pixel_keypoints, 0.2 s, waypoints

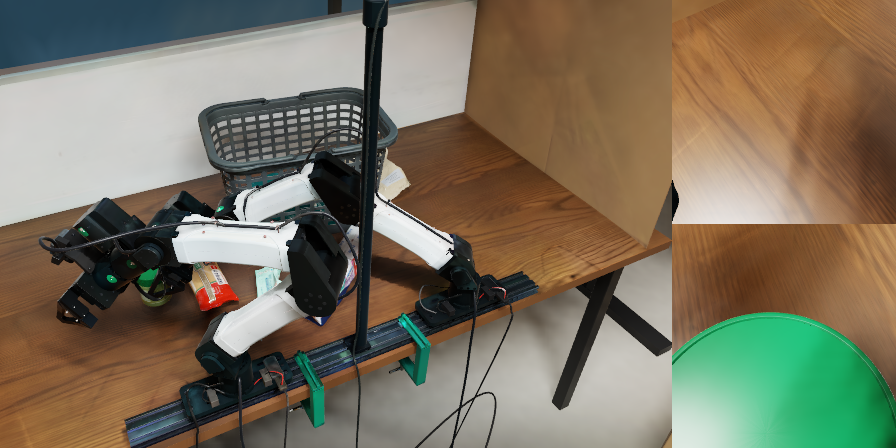R -392 126 1285, -73 60 32, -14 -60 79, 67. L -443 122 1034, -74 40 54, 24 -60 77, 109. Camera 949, 0 -79 -61

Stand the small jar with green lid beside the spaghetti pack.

R356544510319602522321581497 L283566500268566502225645498
